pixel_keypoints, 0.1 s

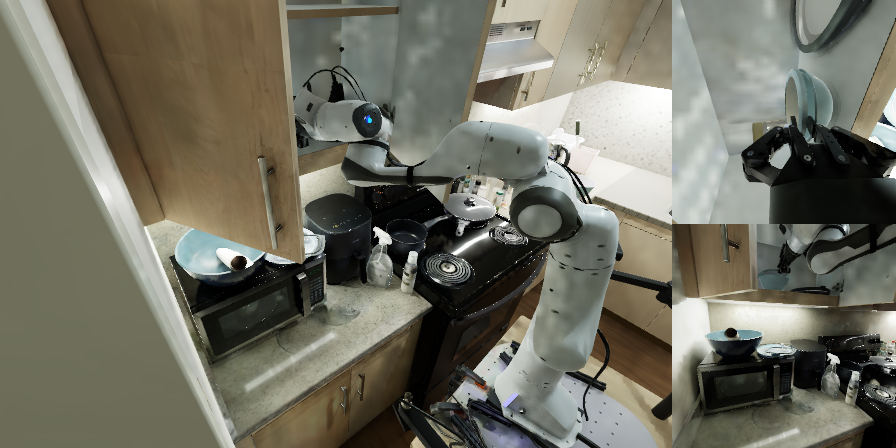R -150 -288 923, -64 -22 74, 17 90 41, 24. Camera 1061, 0 -81 -58

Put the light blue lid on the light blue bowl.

R481346465453332467458361471
